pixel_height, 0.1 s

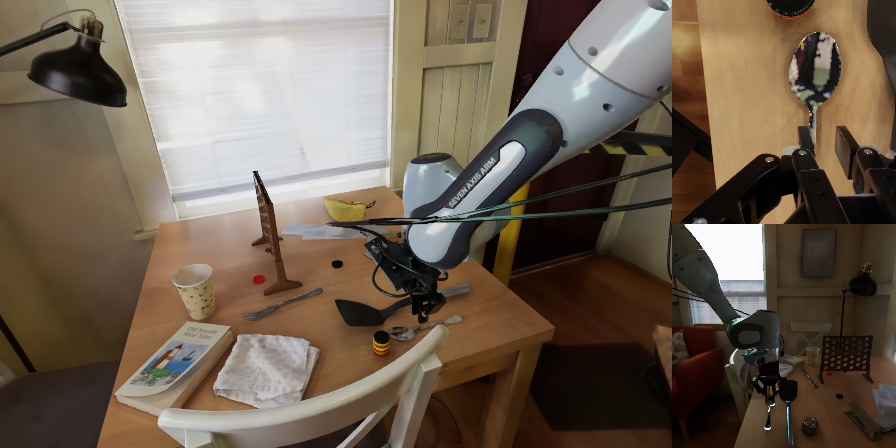R 149 534 581, 1 100 1, -32 0 95, 24. Camera 584, -3 47 88, 100 6 0

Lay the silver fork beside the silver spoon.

R414298090501498501501
